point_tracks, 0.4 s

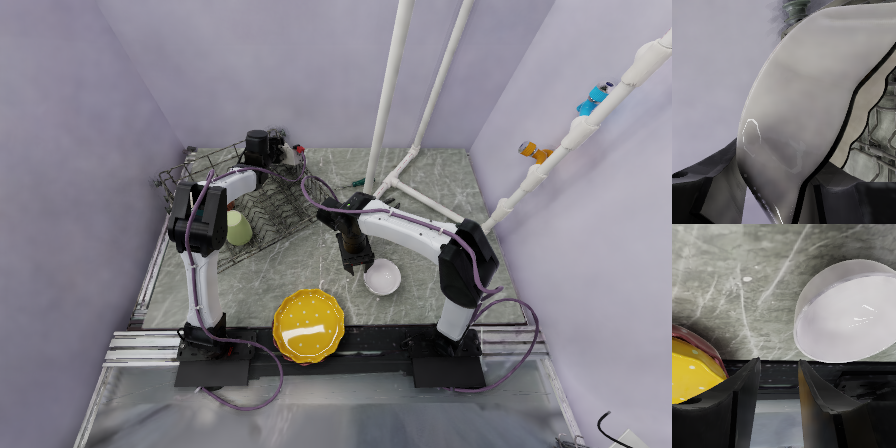R 62 125 806, 8 48 87, 98 -20 2, 28. L -243 -279 981, 9 -60 79, 3 80 60, 31. Camera 855, 2 -52 -86
0: (357.3, 251.9, 0.701)
1: (349.6, 270.4, 0.805)
2: (366.5, 267.0, 0.806)
10: (253.7, 157.0, 0.886)
11: (266.2, 149.3, 0.996)
12: (263.5, 135.0, 0.966)

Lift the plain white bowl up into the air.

0: (358.0, 254.2, 0.704)
1: (353.8, 273.2, 0.808)
2: (370.5, 269.1, 0.806)
10: (251.4, 158.1, 0.904)
11: (257.9, 139.2, 0.989)
12: (256.8, 134.0, 0.974)
